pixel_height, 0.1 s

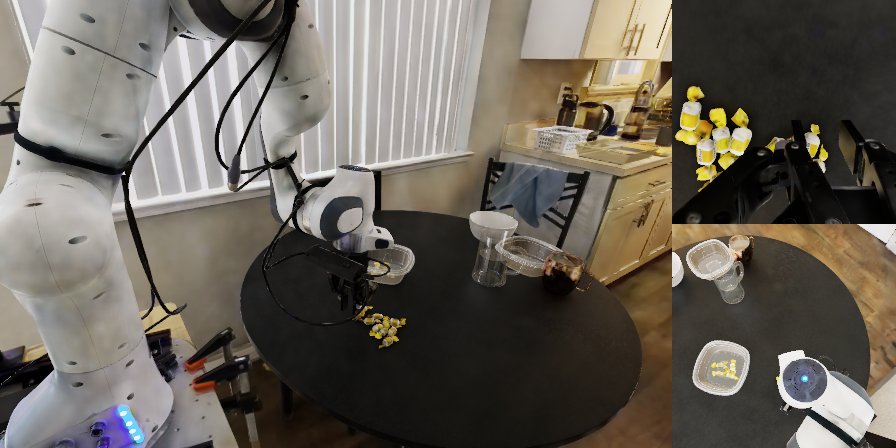R 39 535 702, 0 100 -2, -78 1 62, 31. Camera 583, 0 41 91, 100 -1 0

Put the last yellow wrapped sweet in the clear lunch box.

R349316024501497500500
